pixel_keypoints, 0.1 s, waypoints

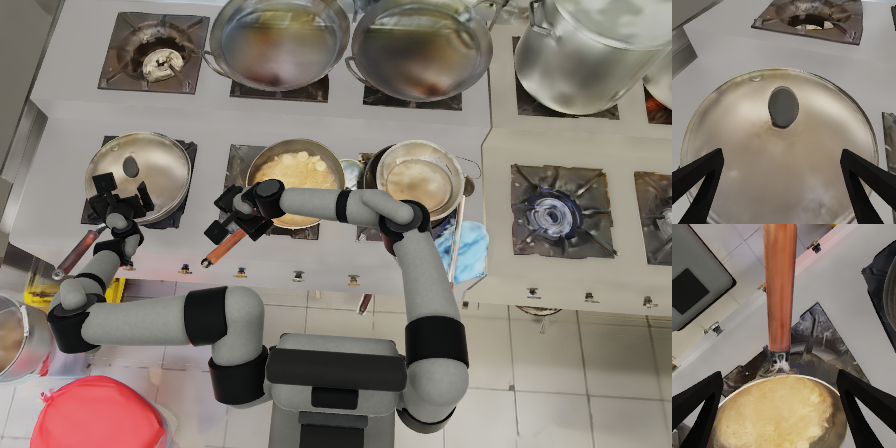R -232 -4 1153, -25 37 90, -74 -67 7, 89. L -542 -89 1198, -20 -65 74, 97 -22 8, 90. Camera 1286, 0 -35 -94

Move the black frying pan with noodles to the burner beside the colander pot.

R410472513417516513395486511 L286488507309440506276449508
